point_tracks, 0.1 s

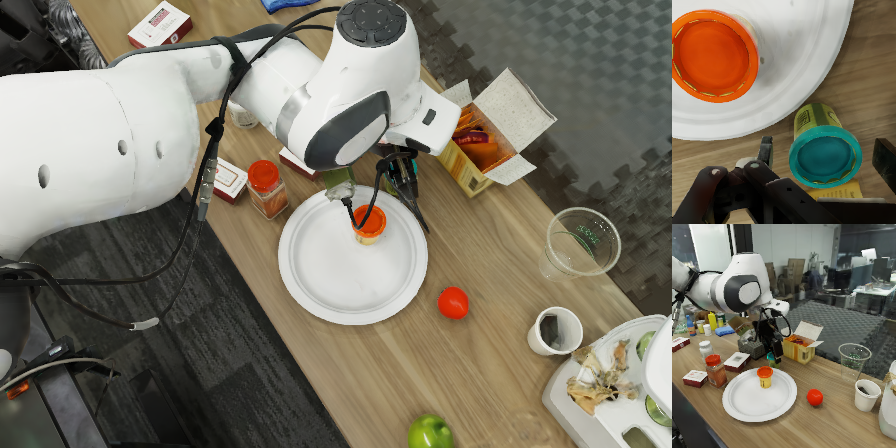R 92 -79 878, 17 34 92, -26 -89 38, 70. Camera 833, 0 -38 -93
0: (391.1, 132.1, 0.767)
1: (406.5, 197.5, 0.861)
2: (388.6, 146.0, 0.895)

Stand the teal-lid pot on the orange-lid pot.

0: (392.5, 132.1, 0.769)
1: (407.9, 196.8, 0.863)
2: (390.2, 145.4, 0.897)
